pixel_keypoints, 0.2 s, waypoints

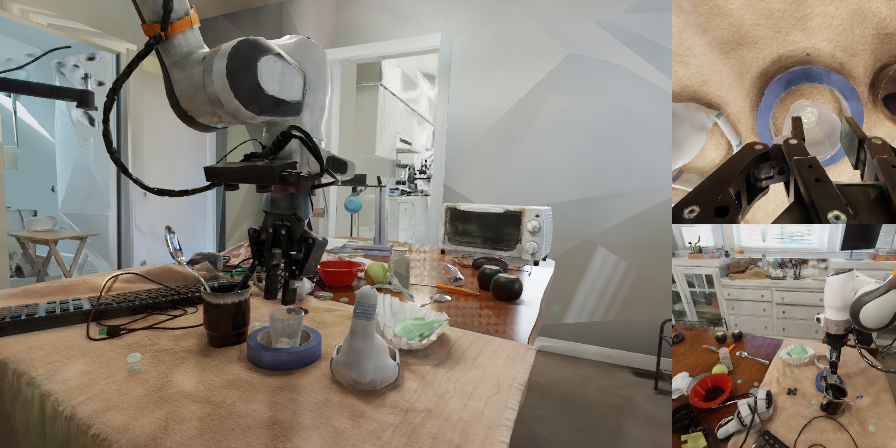R -79 99 528, -9 100 2, -78 -8 61, 29. Camera 244, 3 -100 -9

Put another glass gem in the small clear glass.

R411475454415612455393603448
